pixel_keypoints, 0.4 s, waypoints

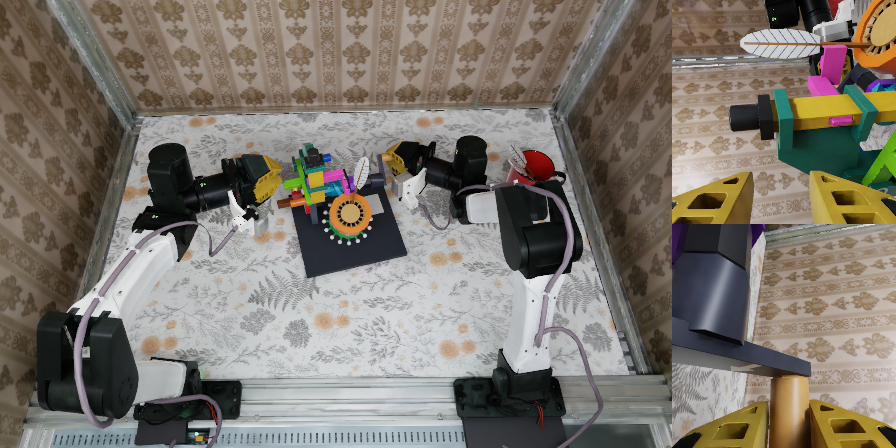R 121 -148 1038, -85 -36 38, -6 -65 -76, 18. L -109 -89 847, 90 -30 32, -11 55 83, 26. Camera 965, -2 -50 -87

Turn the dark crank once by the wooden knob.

R603430517553414515553399521 L374454500439437497440415503
